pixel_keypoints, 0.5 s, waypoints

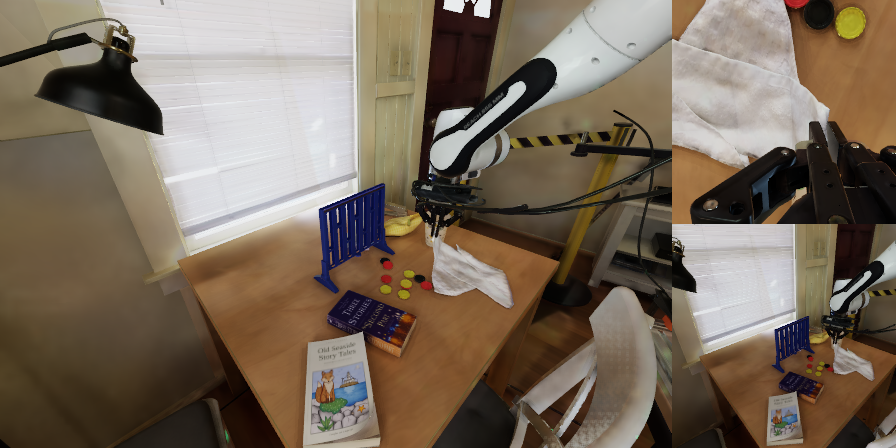R 296 25 818, 3 88 48, -87 -21 44, 9. Camera 537, -5 -88 -46

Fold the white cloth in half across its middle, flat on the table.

R655451413650513420642512412
